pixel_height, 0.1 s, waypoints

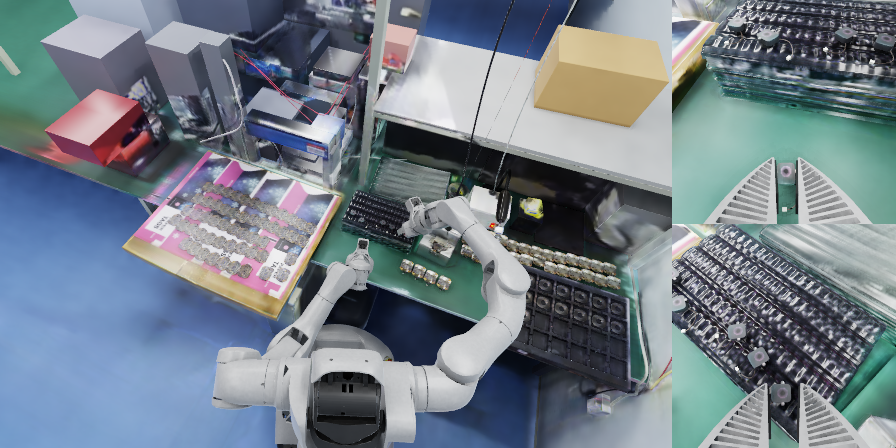R 298 1221 802, -13 91 39, 95 0 32, 29. L 127 1298 733, 11 77 63, 98 1 -18, 19. Camera 1332, 2 82 57, 100 -2 0

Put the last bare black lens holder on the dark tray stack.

R405231140501501501502 L364246074500501499487
